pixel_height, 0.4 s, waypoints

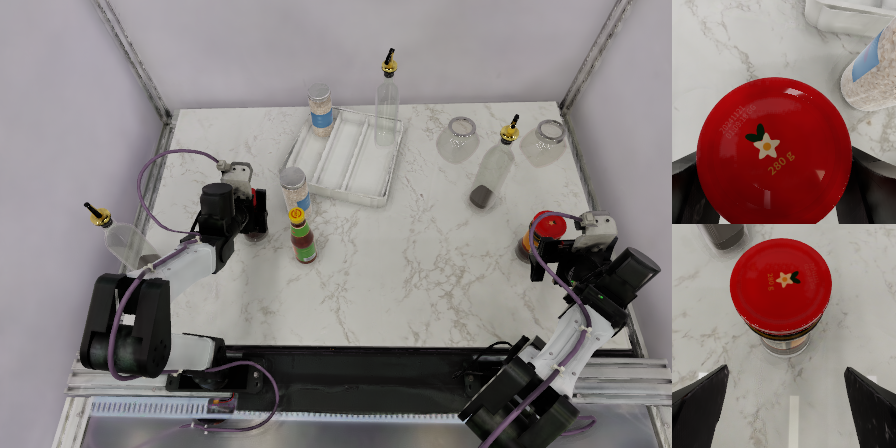R 409 839 394, -2 46 89, 100 0 2, 84. L -248 868 538, 12 55 83, 99 0 -15, 66. Camera 949, -5 87 50, 100 5 0

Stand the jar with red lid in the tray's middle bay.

R556254110500500500501 L244190152510500499459
